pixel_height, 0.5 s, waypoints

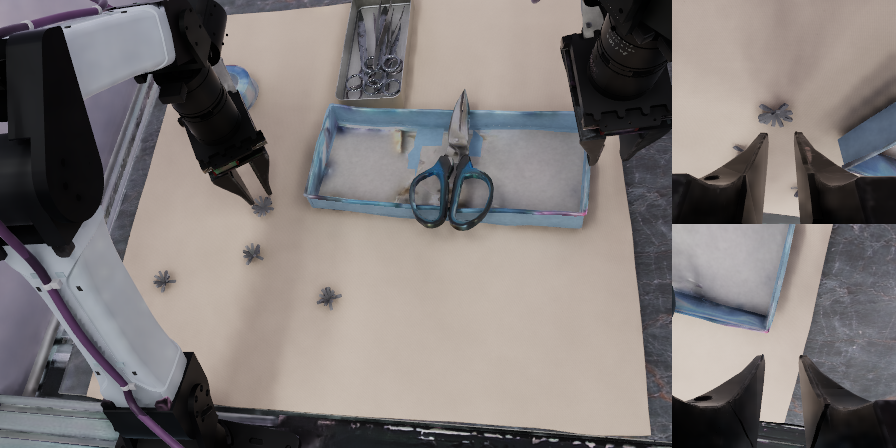R 130 585 407, -6 96 28, 100 6 2, 28. L -264 666 471, 0 100 4, 93 -2 36, 18. Camera 703, -20 84 51, 97 23 0

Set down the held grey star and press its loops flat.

R606146118500500500500 L258199018494500501501
